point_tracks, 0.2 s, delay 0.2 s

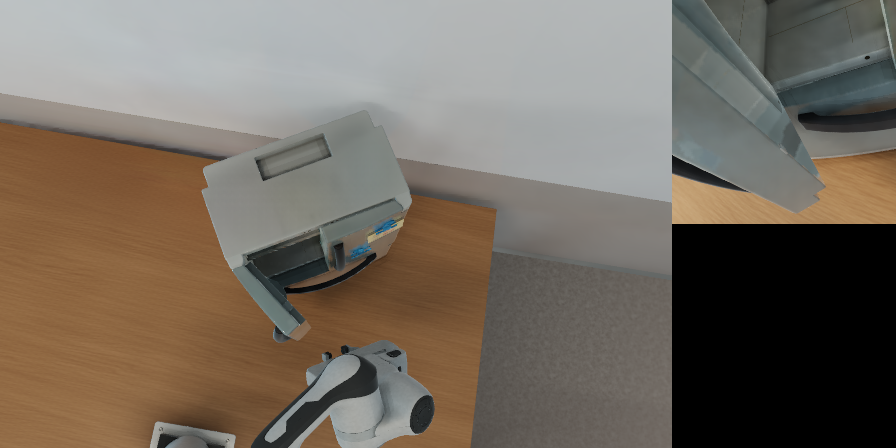R 2 277 1323, -54 -21 82, 84 -21 50, 34. Camera 1740, 0 -22 -97
0: (369.7, 376.8, 1.225)
1: (326.4, 357.9, 1.310)
2: (347.5, 349.9, 1.337)

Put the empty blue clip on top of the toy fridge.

0: (381.9, 355.9, 1.243)
1: (343.8, 330.7, 1.334)
2: (366.5, 321.3, 1.352)
